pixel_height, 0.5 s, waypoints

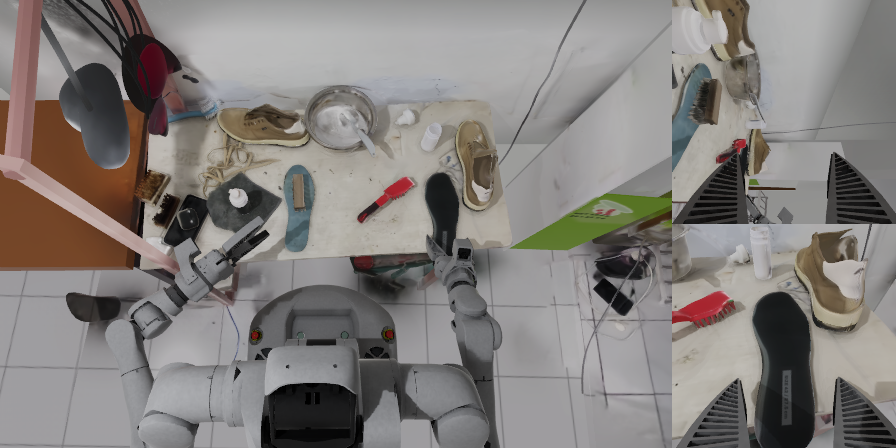R 342 1268 341, 8 71 70, 100 -3 -8, 103. L -173 1093 323, 76 1 65, 1 -100 0, 101. Camera 1302, 1 96 29, 100 -1 0

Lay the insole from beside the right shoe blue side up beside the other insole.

R445242016501502500501 L261229209500500500501
